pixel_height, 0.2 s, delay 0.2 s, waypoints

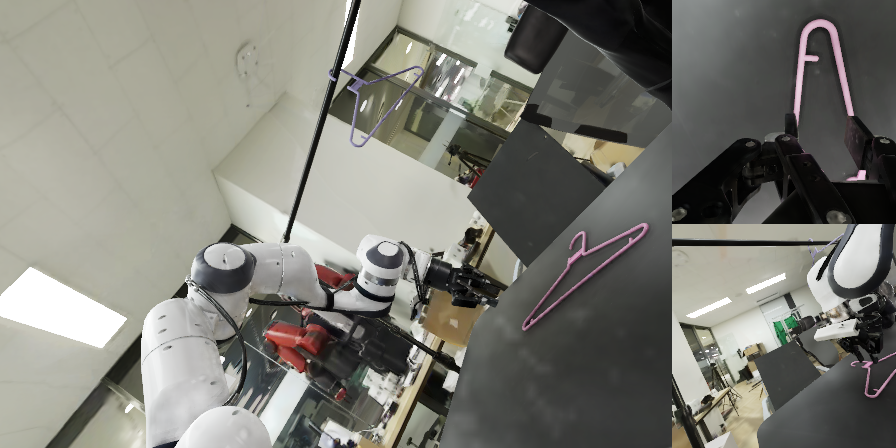R 327 252 951, 13 98 -14, 87 -4 50, 40. Camera 365, 28 -17 94, 52 85 0

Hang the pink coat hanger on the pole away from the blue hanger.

R498301097494504504499
